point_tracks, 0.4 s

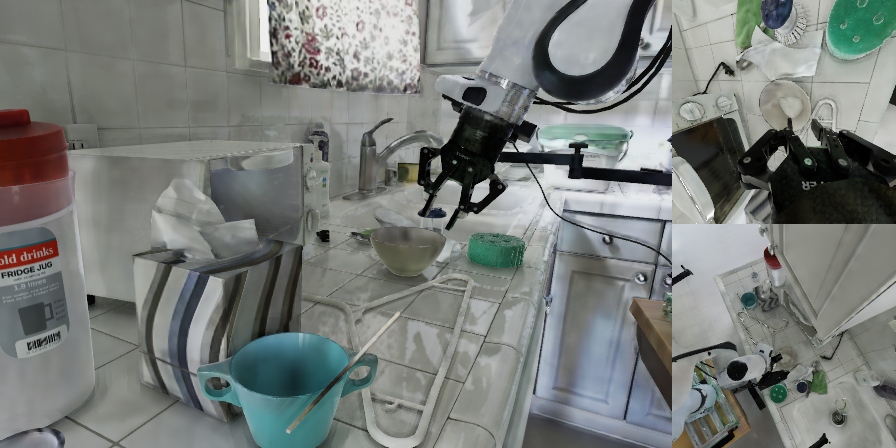R 161 -12 699, -35 86 38, 81 48 -34, 36. Camera 257, 2 -97 -24
0: (474.8, 145.5, 0.653)
1: (423.5, 208.1, 0.709)
2: (455.2, 225.0, 0.690)

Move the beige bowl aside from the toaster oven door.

0: (478.6, 142.4, 0.659)
1: (428.6, 204.9, 0.717)
2: (460.3, 221.6, 0.696)
